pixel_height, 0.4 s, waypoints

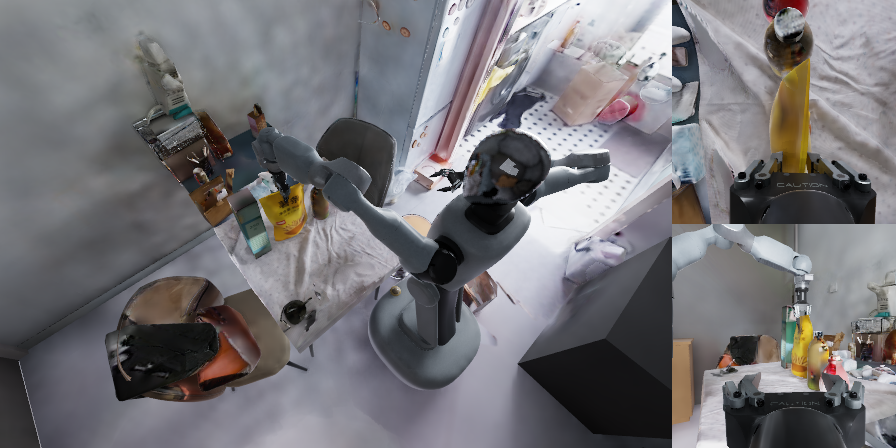R 433 1002 860, -96 0 -28, -28 0 96, 79. L -207 962 743, 0 100 0, 54 0 -84, 28. Camera 1201, 0 84 54, 100 0 0

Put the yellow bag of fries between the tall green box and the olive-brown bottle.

R434183199500500500501 L285200229500500500472
